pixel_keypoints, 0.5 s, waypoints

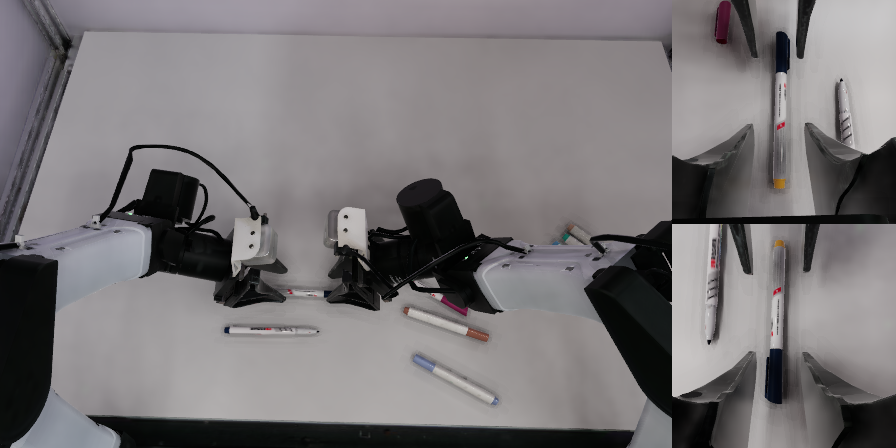R -1 85 790, -90 19 40, 2 -88 47, 31. L -81 80 784, 90 22 38, -2 89 -46, 34. Camera 780, 0 -46 -89

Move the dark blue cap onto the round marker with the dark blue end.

R579568499499616498500561501 L359562505442611507444563506
